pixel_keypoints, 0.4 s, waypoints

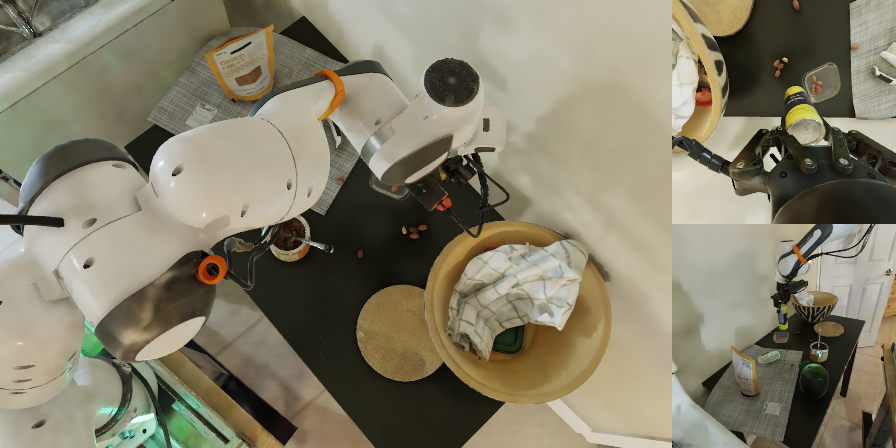R 187 -108 1024, 13 20 97, -64 -73 24, 58. Camera 1104, 0 -30 -95

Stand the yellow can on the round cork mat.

R608366477611412485596389475
